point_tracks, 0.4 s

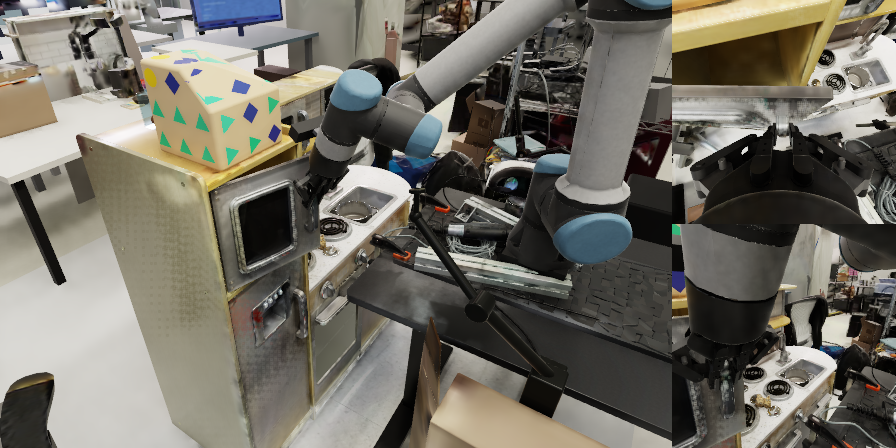R -49 -53 937, -29 58 76, 74 -36 56, 19. Camera 869, 0 -84 -54
0: (329.1, 159.8, 0.846)
1: (305.8, 202.0, 0.926)
2: (320.0, 195.9, 0.948)

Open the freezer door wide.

0: (333.5, 165.8, 0.821)
1: (315.9, 206.4, 0.911)
2: (324.2, 203.6, 0.920)
